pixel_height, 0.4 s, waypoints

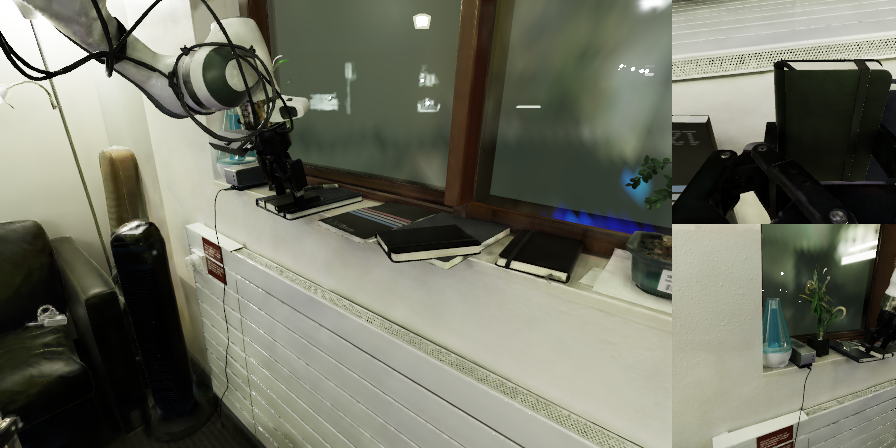R -101 217 744, 21 97 16, -62 1 78, 68. Camera 250, -1 34 94, 100 2 0

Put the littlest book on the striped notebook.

R306189061500500500460
